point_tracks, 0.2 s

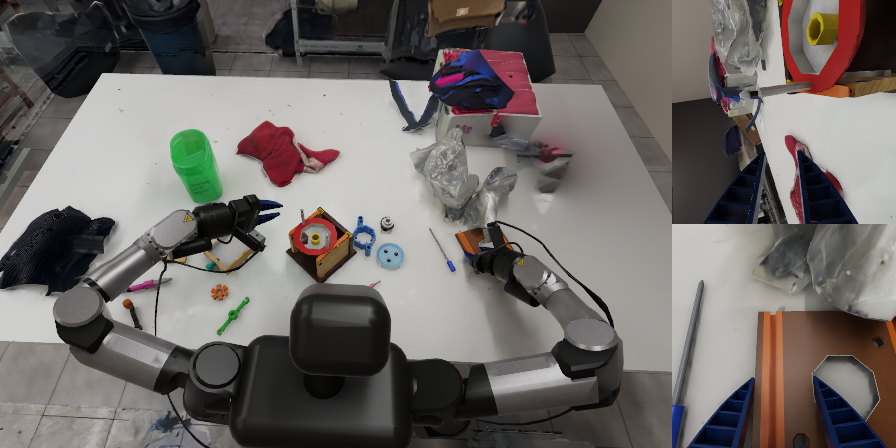R 435 88 1183, -20 -18 96, 96 -24 15, 49. L -169 -41 1065, 76 -18 63, -34 71 62, 27. Camera 1051, 0 -55 -83
0: (497.7, 262.7, 1.067)
1: (464.5, 254.9, 1.178)
2: (484.2, 249.4, 1.188)
10: (237.5, 216.6, 0.990)
11: (274.5, 215.4, 1.080)
12: (278.5, 203.3, 1.051)

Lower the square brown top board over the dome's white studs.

0: (497.9, 263.1, 1.066)
1: (470.8, 253.5, 1.180)
2: (478.4, 251.4, 1.184)
10: (235.4, 217.2, 0.987)
11: (273.0, 215.4, 1.076)
12: (276.8, 203.2, 1.047)
